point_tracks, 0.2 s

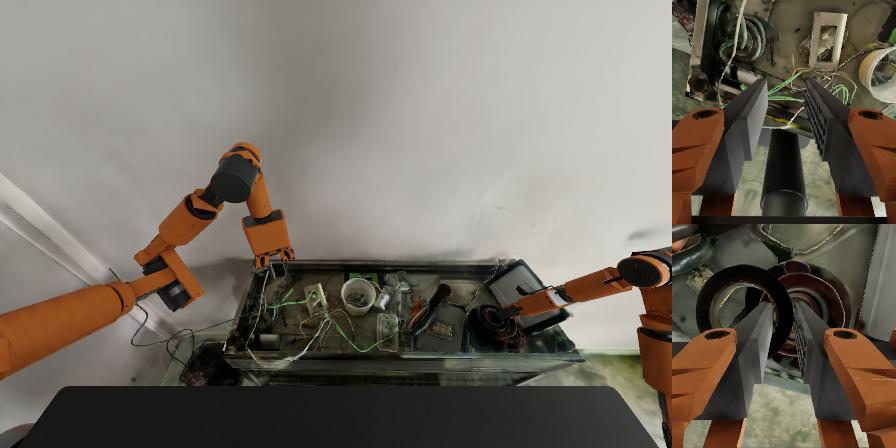R 477 252 646, -7 54 84, 96 -18 19, 16. L -150 127 605, 1 73 68, 94 -24 25, 27. Base. Camera 795, 0 -73 -69
0: (539.5, 302.6, 0.545)
1: (499.6, 314.8, 0.642)
2: (509.9, 311.5, 0.649)
10: (270.2, 241.3, 0.522)
11: (288.3, 269.3, 0.611)
12: (270.4, 274.7, 0.599)
base: (0.000, 0.000, 0.000)

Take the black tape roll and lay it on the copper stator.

0: (549.4, 304.2, 0.556)
1: (507.0, 312.7, 0.657)
2: (515.9, 309.9, 0.664)
10: (270.2, 241.3, 0.522)
11: (288.7, 269.2, 0.611)
12: (270.0, 274.8, 0.598)
